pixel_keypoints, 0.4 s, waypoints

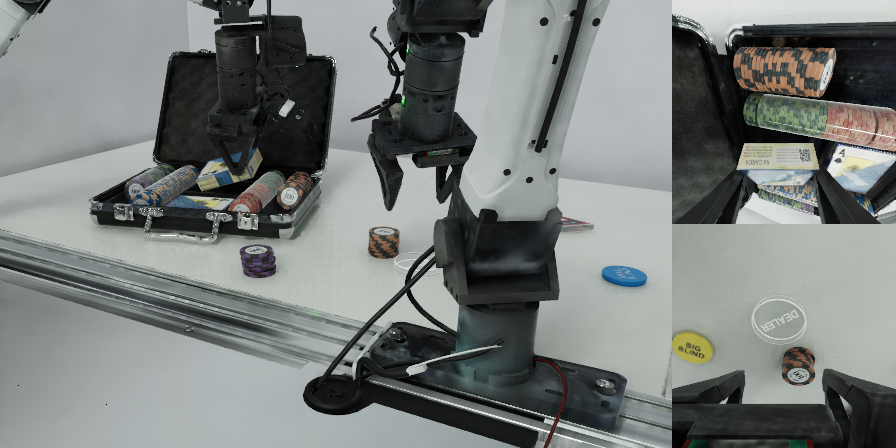R 93 -34 787, -4 79 61, -96 13 -23, 61. L -144 -104 1037, -2 84 54, -16 53 -83, 64. Camera 318, 1 -95 -32

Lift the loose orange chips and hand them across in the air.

R586330506600461507536470502 L400279495397408501412372496
